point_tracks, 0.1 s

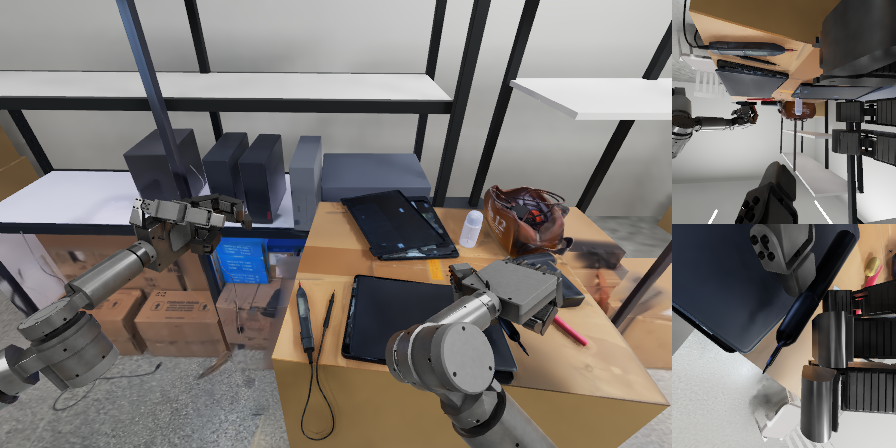R 307 170 581, 19 79 59, -98 21 2, 0, tips -59 -77 127, -62 -101 125, -33 -84 70, -6 -90 64. L -201 -6 607, 97 -2 -23, 23 -7 97, 53, tips -57 80 131, -66 138 125, -45 168 130, -11 105 33. Base. Camera 534, 0 -81 -58
0: (514.2, 271.5, 0.510)
1: (510.3, 316.6, 0.581)
2: (499.4, 318.9, 0.581)
3: (-0.059, -0.077, 0.127)
4: (-0.062, -0.101, 0.125)
5: (-0.033, -0.084, 0.070)
6: (-0.006, -0.090, 0.064)
10: (176.1, 222.2, 0.635)
11: (240.3, 219.8, 0.642)
12: (218.9, 222.1, 0.571)
13: (-0.057, 0.080, 0.131)
14: (-0.066, 0.138, 0.125)
15: (-0.045, 0.168, 0.130)
16: (-0.011, 0.105, 0.033)
base: (0.000, 0.000, 0.000)

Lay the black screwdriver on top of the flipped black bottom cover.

0: (507.3, 269.9, 0.512)
1: (504.2, 314.8, 0.583)
2: (493.5, 317.2, 0.583)
10: (176.0, 222.1, 0.635)
11: (240.6, 219.6, 0.644)
12: (218.4, 222.1, 0.570)
13: (-0.057, 0.080, 0.130)
14: (-0.065, 0.137, 0.125)
15: (-0.045, 0.167, 0.130)
